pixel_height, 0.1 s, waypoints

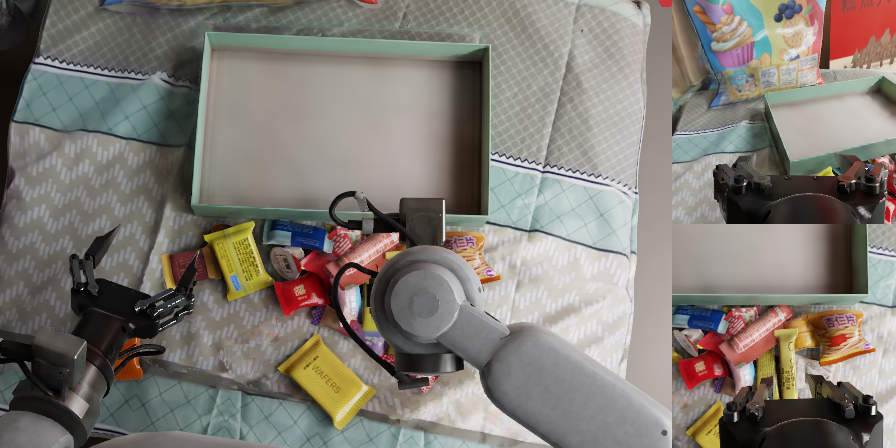R 78 1093 172, 0 99 17, 100 0 1, 35. L -191 1014 215, 27 55 79, 95 0 -32, 88. Camera 1170, 0 97 23, 100 0 0

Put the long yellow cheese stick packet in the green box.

R405294060500500500499
